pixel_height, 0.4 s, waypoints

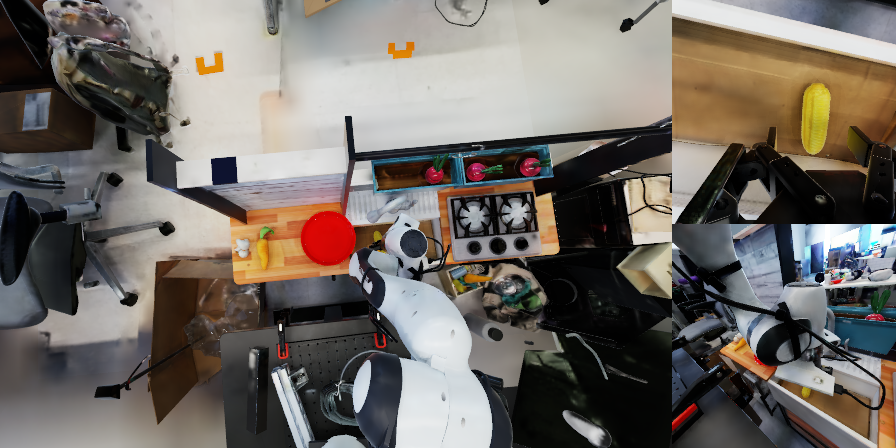R 175 1074 33, -5 100 4, -95 -4 -30, 73. Camera 1143, 0 100 9, 100 0 0

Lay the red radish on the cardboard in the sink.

R415222241520510502499
